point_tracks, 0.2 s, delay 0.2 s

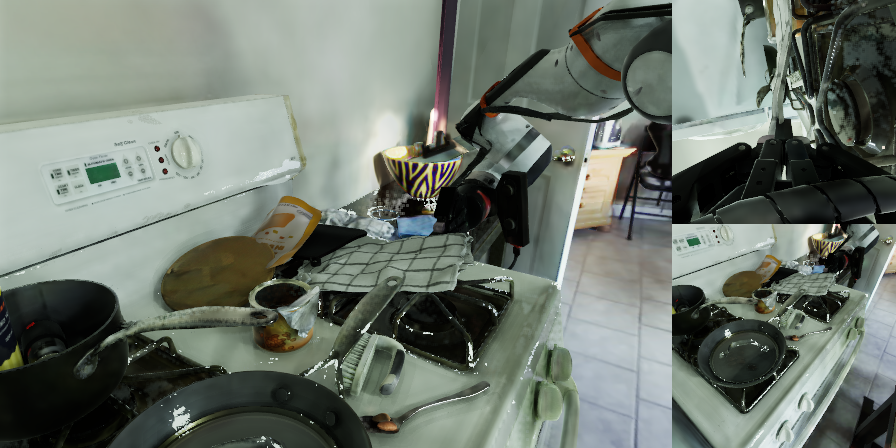R 158 25 739, -58 40 -71, 20 91 35, 2. Camera 373, 0 -93 -36
0: (463.3, 210.7, 0.824)
1: (433.9, 233.1, 0.735)
2: (435.7, 245.6, 0.743)

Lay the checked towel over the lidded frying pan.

0: (507.9, 205.4, 0.781)
1: (484.9, 226.7, 0.689)
2: (485.7, 239.0, 0.696)
